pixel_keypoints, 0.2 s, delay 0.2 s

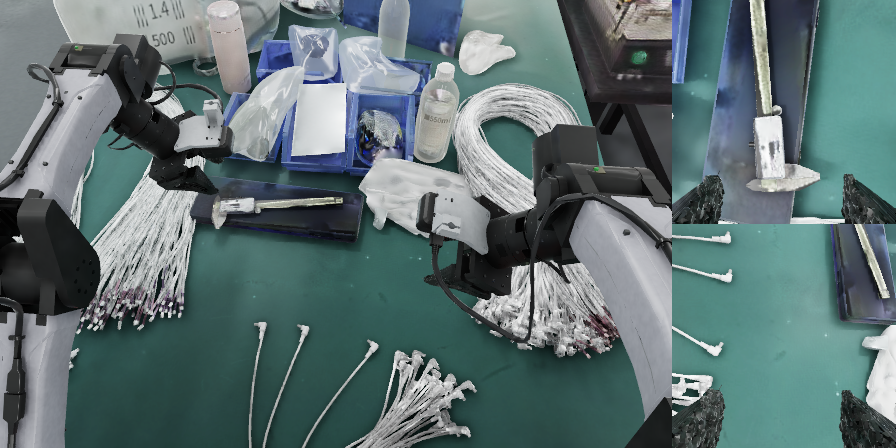R 128 43 629, -60 23 77, 20 -89 42, 59. L -195 -80 786, 52 42 74, -3 88 -48, 59. Camera 716, 0 -62 -79

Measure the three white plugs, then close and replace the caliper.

R683522500597597498604507501 L320366509375460507382399507
